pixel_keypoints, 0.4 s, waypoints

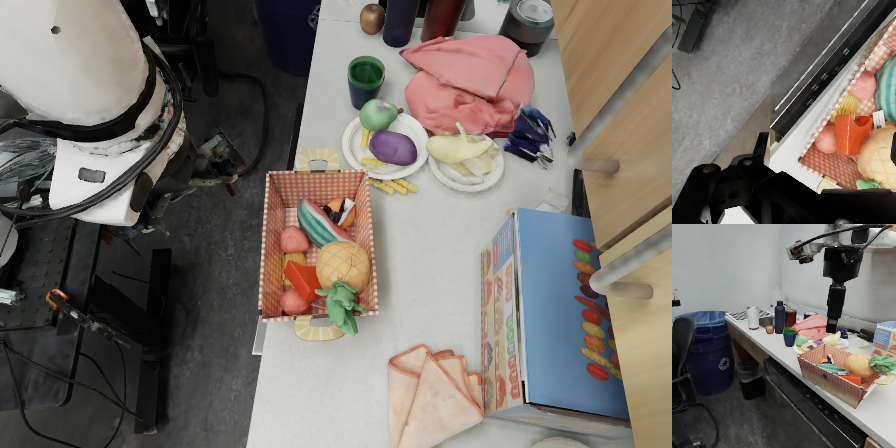R -169 -17 540, 2 37 93, 82 -54 19, 88. Camera 749, 2 -46 -89

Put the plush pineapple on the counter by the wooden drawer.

R461451533432537535518525490
